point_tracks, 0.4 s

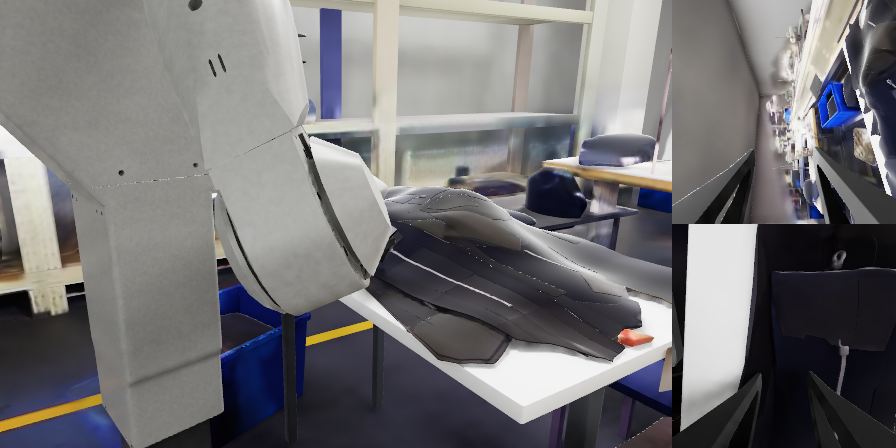R 68 80 948, 21 59 78, 69 -65 31, 43. L -82 -409 1166, 95 9 -29, -1 96 27, 54. Camera 359, 0 -96 -26
0: (361.4, 229.3, 0.855)
1: (360.8, 277.4, 0.938)
2: (383.0, 255.0, 0.958)
10: (254.3, 49.5, 1.200)
11: (301.1, 65.5, 1.176)
12: (300.7, 31.9, 1.156)

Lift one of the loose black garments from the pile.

0: (361.7, 232.4, 0.863)
1: (363.4, 277.3, 0.949)
2: (380.6, 259.9, 0.964)
